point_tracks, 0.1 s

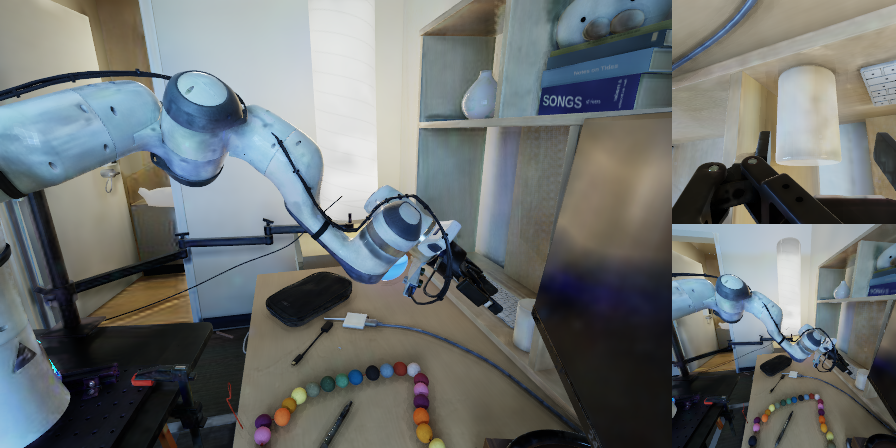R 342 165 694, 74 67 -7, 33 -27 91, 76. Camera 456, -3 -96 -28
0: (453.1, 263.5, 0.702)
1: (499.0, 313.0, 0.650)
2: (493.6, 291.0, 0.737)

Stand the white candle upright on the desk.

0: (456.3, 264.9, 0.698)
1: (502.9, 314.7, 0.648)
2: (496.5, 292.1, 0.735)
